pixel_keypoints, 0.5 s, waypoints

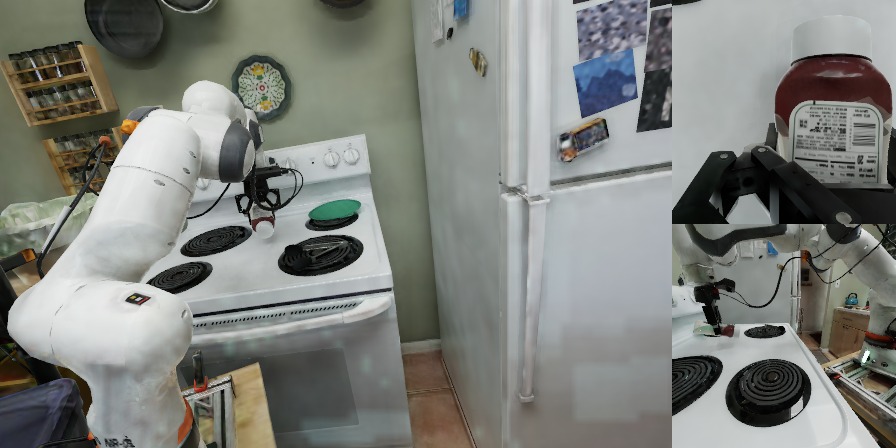R -240 -9 1160, 13 96 24, -96 19 -22, 72. Camera 443, -17 -91 -37

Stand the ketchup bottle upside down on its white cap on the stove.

R422432453432478491416483490
